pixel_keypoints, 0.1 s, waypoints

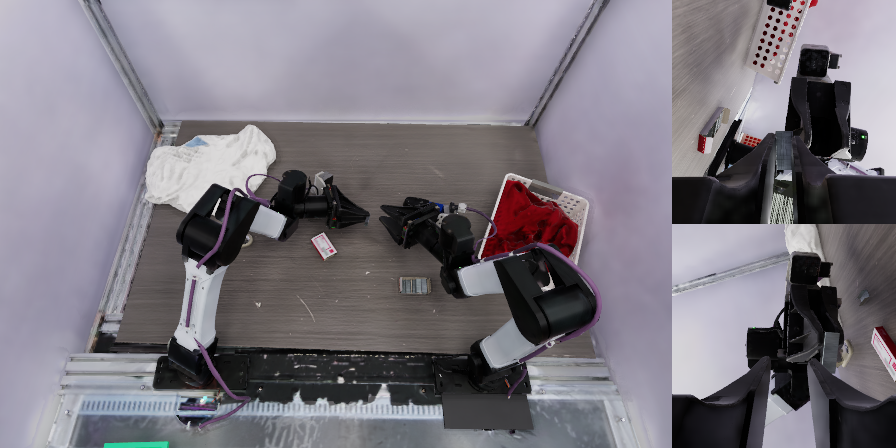R 119 -25 956, -55 -59 59, -4 72 69, 30. L 66 -23 1002, 97 -4 23, 12 -75 -65, 11. Camera 948, -1 -50 -86

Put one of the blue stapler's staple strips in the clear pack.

R585531498552470495548496500 L478479477527464475527474472
